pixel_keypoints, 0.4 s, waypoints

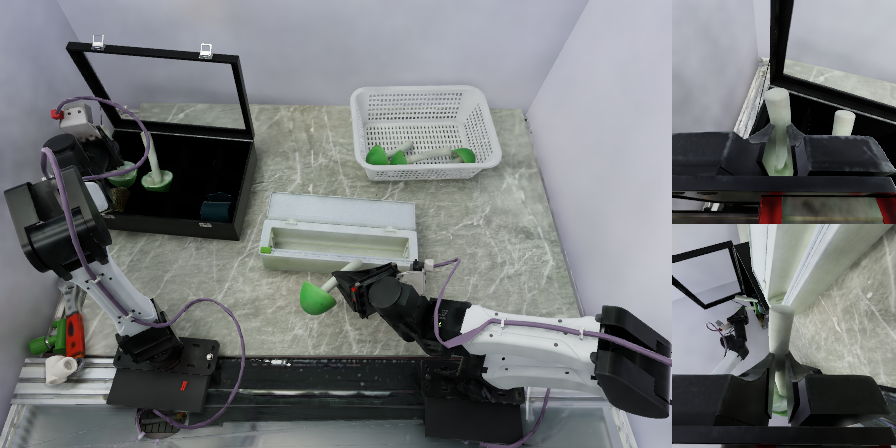R 10 103 870, -47 -42 78, 14 83 53, 11. L -518 -183 1024, -15 -71 68, 98 -20 0, 12. Camera 939, 2 -50 -87

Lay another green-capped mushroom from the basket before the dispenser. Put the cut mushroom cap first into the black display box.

R538643538509588543510599535 L267441515281388511273391511
